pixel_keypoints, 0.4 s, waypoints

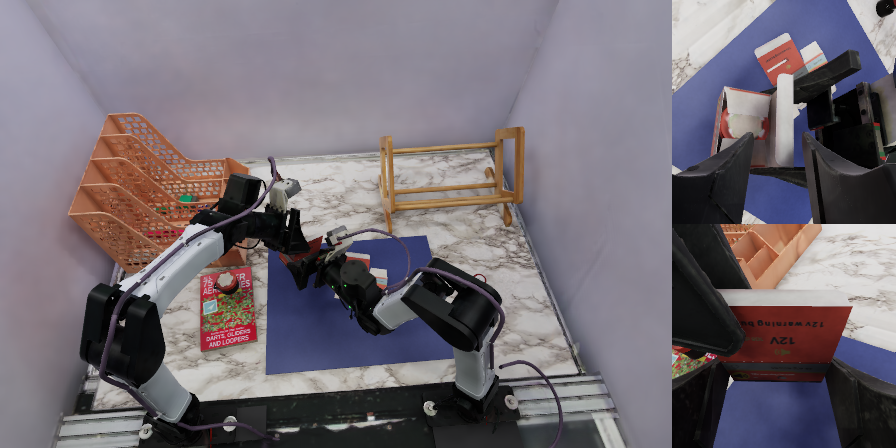R -73 84 949, -66 -57 49, 74 -34 59, 81. L -85 44 902, 73 7 68, 65 24 -72, 43. Camera 934, -2 -56 -83

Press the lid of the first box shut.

R502599500456562504484541496 L418520510470530507452518512
